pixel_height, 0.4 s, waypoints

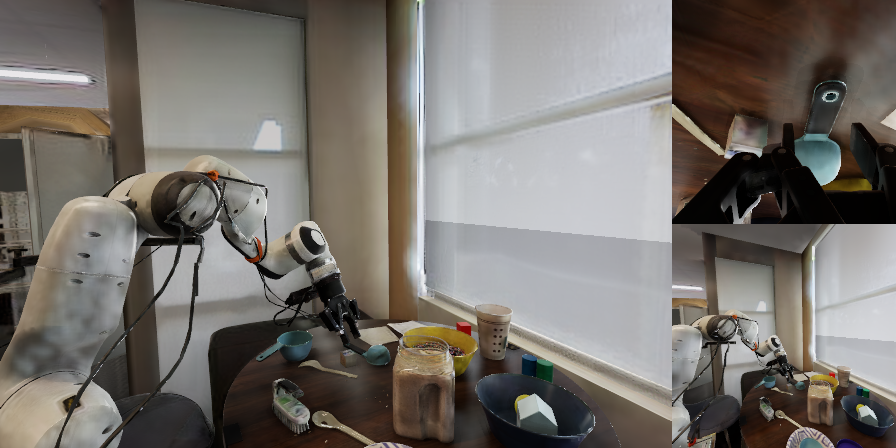R 34 371 865, 38 86 -35, 65 2 76, 46. Camera 410, 0 7 100, 100 2 0

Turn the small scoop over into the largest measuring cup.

R351336041469503462501
